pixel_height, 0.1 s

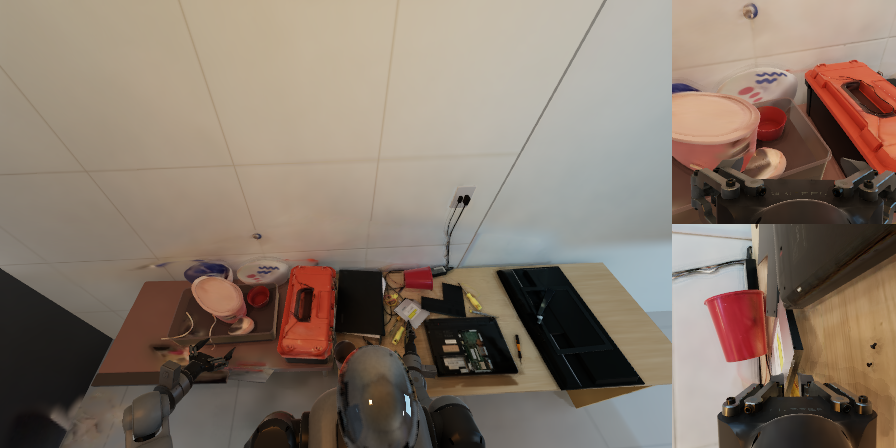R 325 1244 531, 16 31 94, -6 95 -31, 15. L -410 999 357, 26 55 79, 95 0 -32, 103. Camera 1272, -1 73 68, 100 1 0

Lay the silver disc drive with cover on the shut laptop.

R408323029500500500485
